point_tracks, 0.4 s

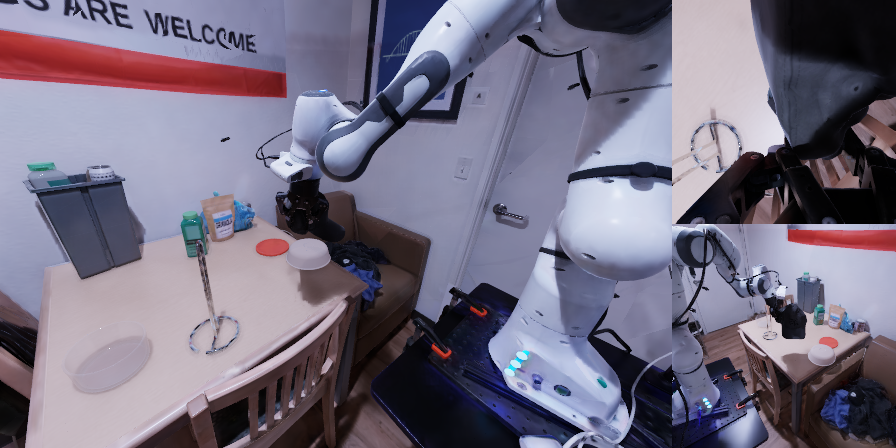R -107 1 701, -21 77 61, 98 16 14, 42. Camera 620, 6 -91 -42
0: (304.1, 188.6, 0.628)
1: (287.8, 222.6, 0.697)
2: (309.5, 226.0, 0.705)

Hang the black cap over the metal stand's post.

0: (272.0, 161.9, 0.545)
1: (264.2, 203.3, 0.620)
2: (273.1, 205.6, 0.622)
